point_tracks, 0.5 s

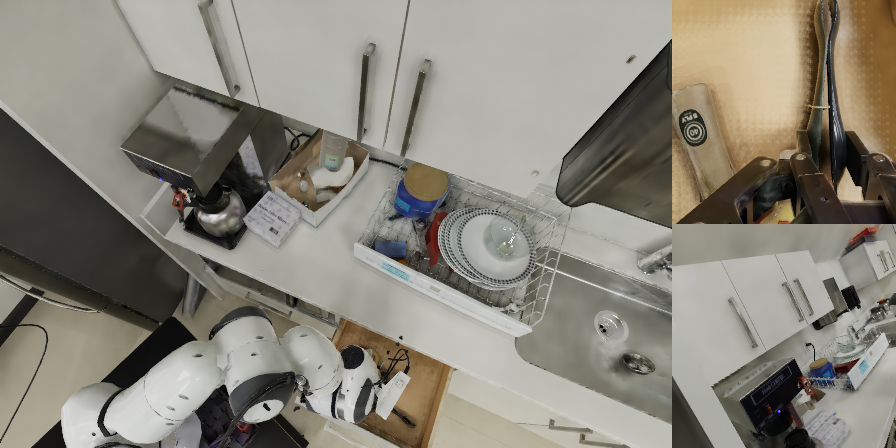R 148 577 1190, 32 66 68, -59 70 -40, 30. Camera 1185, -1 -45 -89
0: (372.0, 387.2, 1.109)
1: (385.2, 393.5, 1.201)
2: (376.9, 407.1, 1.180)

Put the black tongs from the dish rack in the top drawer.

0: (371.9, 387.2, 1.107)
1: (387.5, 389.8, 1.204)
2: (374.6, 410.9, 1.173)
